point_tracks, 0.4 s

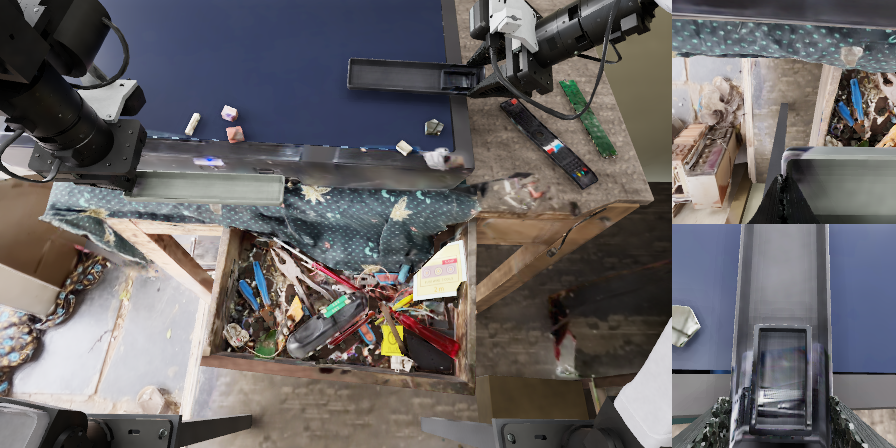R 203 -211 541, -59 13 79, 6 -98 20, 47. L -266 -53 476, -4 35 94, 100 3 3, 1. Camera 552, 0 -43 -90
0: (566.8, 33.1, 0.446)
1: (477.1, 98.7, 0.534)
2: (476.3, 56.7, 0.548)
10: (66.9, 126.1, 0.364)
11: (134.8, 182.6, 0.477)
12: (117.6, 182.0, 0.476)

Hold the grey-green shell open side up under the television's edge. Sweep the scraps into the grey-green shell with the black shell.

0: (572.1, 32.2, 0.441)
1: (481.1, 83.3, 0.536)
2: (480.8, 68.4, 0.540)
10: (209.4, 139.6, 0.388)
11: (246.5, 185.6, 0.502)
12: (231.7, 185.1, 0.503)
